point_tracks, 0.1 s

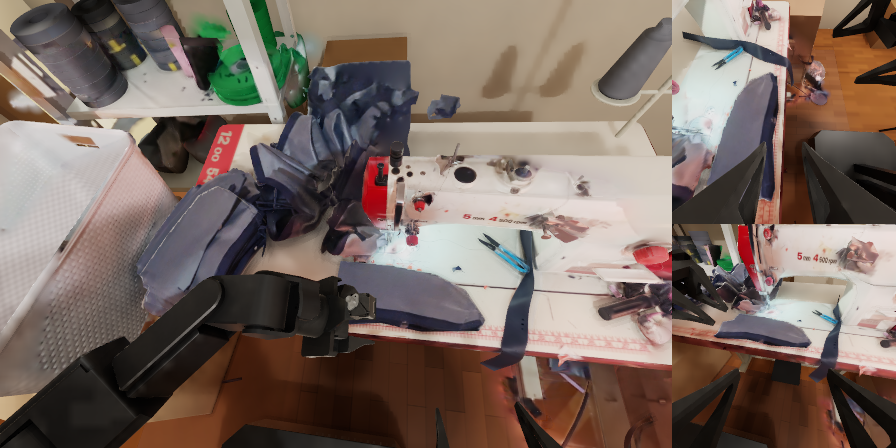R 185 247 393, -2 -63 78, 99 -12 -7, 99. L 46 155 464, 79 33 52, -7 88 -46, 41. Camera 592, -12 -47 -87
0: (526.8, 553.2, 0.300)
1: (432.8, 419.8, 0.398)
2: (527.6, 413.0, 0.389)
10: (298.8, 311.6, 0.402)
11: (365.7, 347.8, 0.450)
12: (366.6, 306.0, 0.478)

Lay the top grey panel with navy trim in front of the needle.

done
